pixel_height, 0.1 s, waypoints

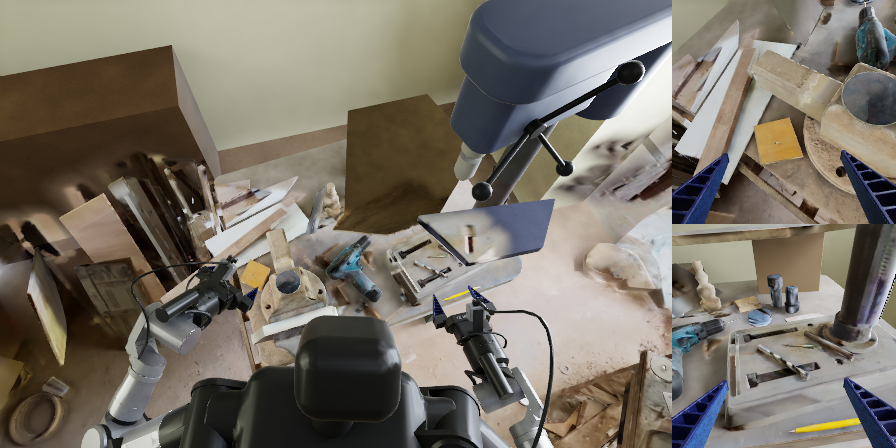R 312 1086 367, -23 25 94, 97 2 23, 103. L -278 1051 400, 37 64 68, 81 13 -57, 103. Camera 1212, -1 88 48, 100 1 0

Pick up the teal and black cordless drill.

L251272180501517509500
